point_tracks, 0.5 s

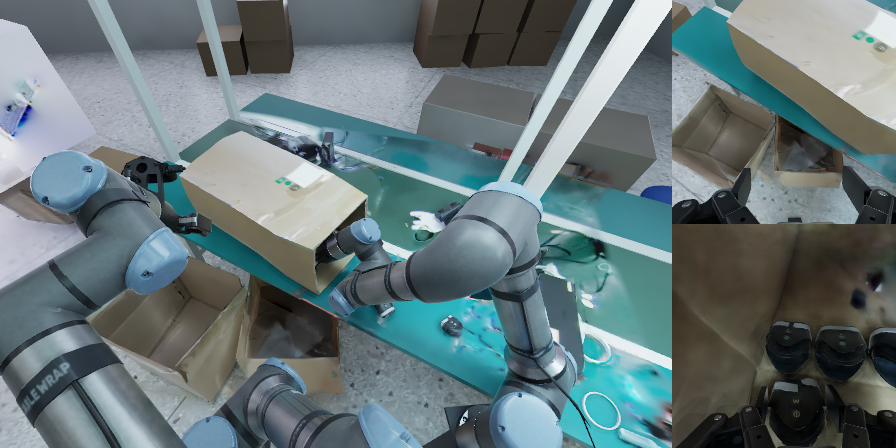R -106 135 1063, -63 38 68, 42 -57 70, 59. L -326 21 672, -2 24 97, 100 -7 4, 87. Camera 926, -1 -66 -75
0: (326.3, 252.4, 0.982)
1: (299.2, 271.4, 1.036)
2: (310.5, 256.1, 1.091)
10: (154.3, 219.6, 0.555)
11: (209.9, 231.9, 0.674)
12: (159.4, 235.3, 0.670)

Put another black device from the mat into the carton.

0: (354.4, 259.3, 0.946)
1: (325.2, 277.8, 1.004)
2: (336.0, 261.3, 1.058)
